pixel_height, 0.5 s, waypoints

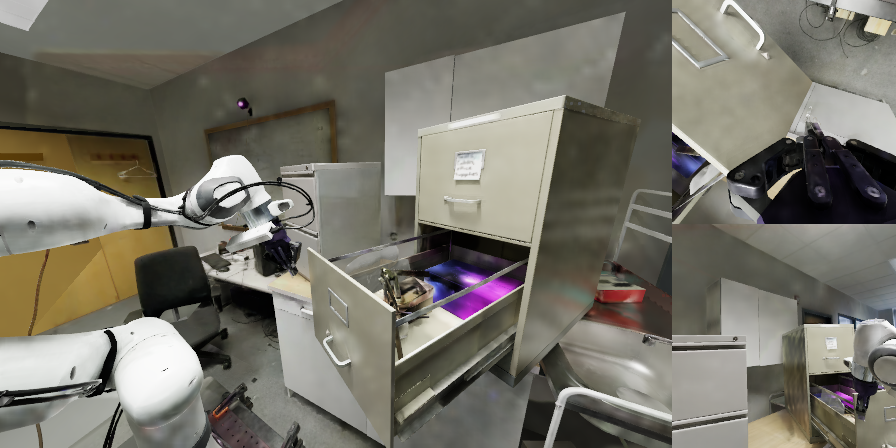R -136 277 574, 37 93 9, -89 32 33, 0. Camera 639, -1 24 97, 100 5 0

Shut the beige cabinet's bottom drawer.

R309267388496515499500
